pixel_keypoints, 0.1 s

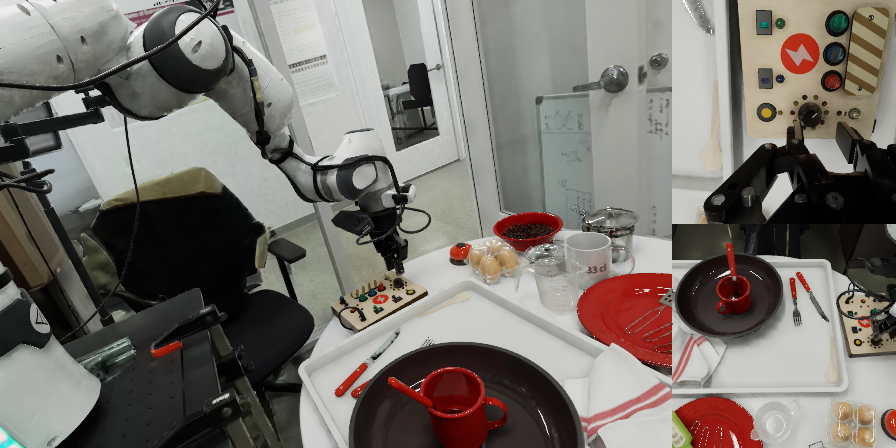R 144 107 974, 27 90 33, -44 -19 88, 38. Camera 551, -27 -90 -35

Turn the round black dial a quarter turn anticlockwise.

R547503493567575492551563498
